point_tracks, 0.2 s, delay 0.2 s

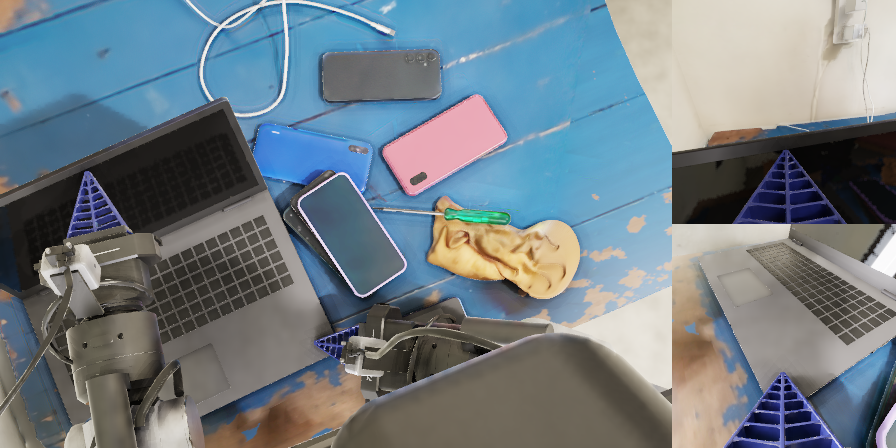R -20 159 964, -87 -2 49, 9 -99 13, 0. L -265 -47 776, -24 -95 22, 97 -24 4, 0. Camera 997, 0 -16 -99
0: (403.6, 352.7, 0.905)
1: (320.2, 351.1, 0.963)
2: (321.6, 335.9, 0.966)
10: (108.3, 288.4, 0.750)
11: (98.0, 178.0, 0.777)
12: (79.6, 182.4, 0.776)

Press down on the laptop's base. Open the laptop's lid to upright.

0: (405.2, 353.8, 0.908)
1: (322.4, 352.5, 0.967)
2: (323.7, 337.4, 0.969)
10: (109.4, 288.2, 0.756)
11: (100.0, 179.4, 0.785)
12: (81.8, 183.8, 0.784)
